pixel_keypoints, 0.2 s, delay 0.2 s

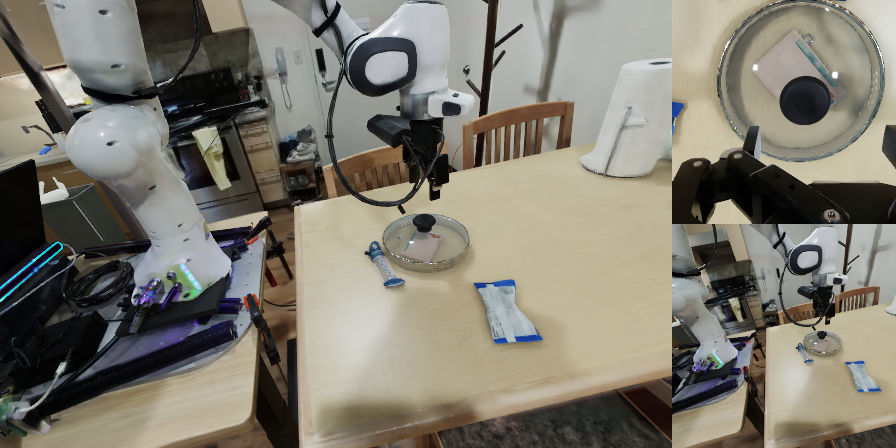R 198 -74 658, 16 82 54, -25 -50 83, 90. Camera 479, -17 -83 -53

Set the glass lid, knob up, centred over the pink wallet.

R587375499600468497576439498
